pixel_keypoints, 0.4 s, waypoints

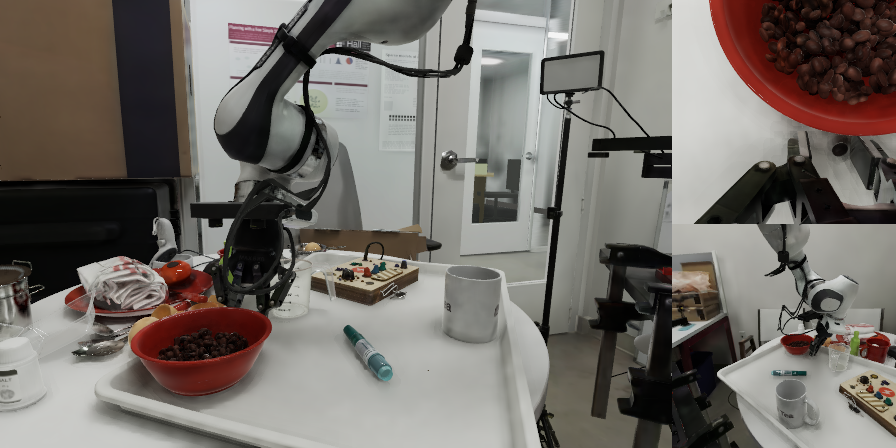R -132 154 584, -8 97 -23, -97 -3 24, 31. Camera 276, 0 -99 -17

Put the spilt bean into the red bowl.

R416545501420667501391662499
